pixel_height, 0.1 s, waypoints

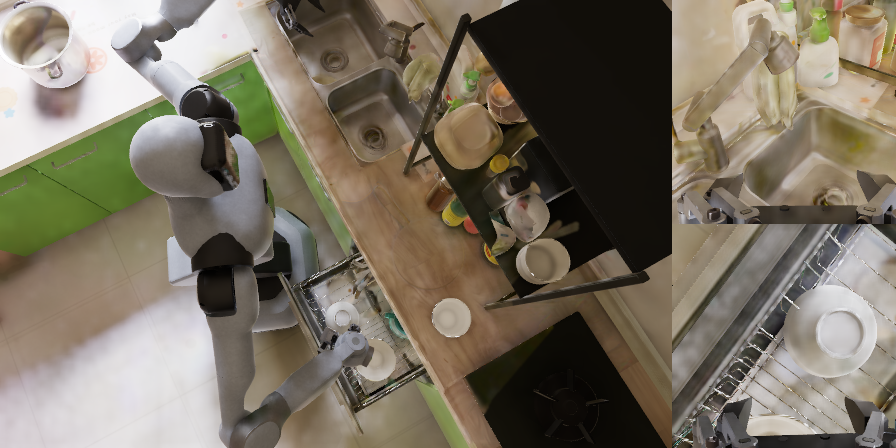R 41 1645 -2, 0 100 9, 41 -8 91, 74. L -53 1230 914, 77 56 -31, -38 1 -93, 90. Camera 1873, 0 97 24, 100 0 0

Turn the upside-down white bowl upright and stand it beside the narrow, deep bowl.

R343329184496481501501
